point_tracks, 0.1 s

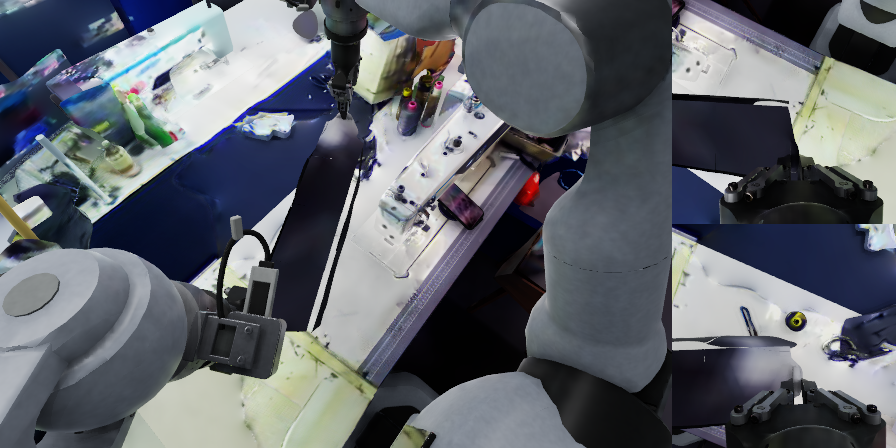R 17 -225 677, 1 46 89, 28 -86 44, 9. L -103 148 467, 12 30 95, -17 95 -28, 10. Camera 852, 0 -48 -88
0: (345.3, 62.0, 0.570)
1: (342.6, 119.5, 0.670)
2: (346.4, 109.3, 0.683)
10: (226.3, 328.5, 0.354)
11: (260.9, 339.4, 0.463)
12: (265.8, 317.7, 0.471)

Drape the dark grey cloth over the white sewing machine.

0: (358.6, 55.1, 0.568)
1: (354.4, 112.2, 0.670)
2: (357.2, 105.4, 0.679)
10: (228.8, 316.5, 0.355)
11: (264.5, 324.3, 0.466)
12: (268.1, 310.0, 0.471)
